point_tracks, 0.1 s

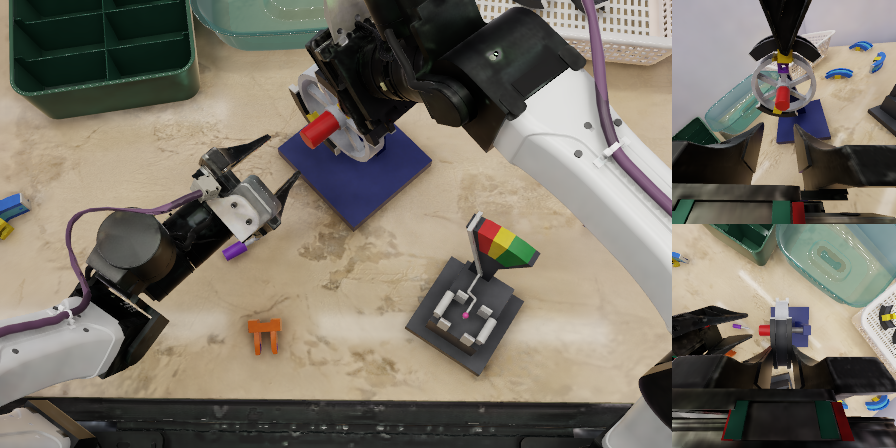R 20 -131 695, -44 -21 87, 74 -64 21, 30. L -65 -70 759, 71 -67 23, 66 74 12, 47. Camera 848, -1 -33 -94
0: (421.5, 100.3, 0.590)
1: (338.0, 108.6, 0.689)
2: (374.3, 78.8, 0.700)
10: (193.8, 233.4, 0.732)
11: (297.0, 183.1, 0.763)
12: (255.9, 137.0, 0.755)

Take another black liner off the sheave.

0: (433.5, 95.6, 0.569)
1: (351.9, 102.8, 0.671)
2: (378.6, 81.0, 0.679)
10: (192.9, 233.8, 0.730)
11: (298.2, 186.8, 0.760)
12: (258.3, 139.0, 0.754)
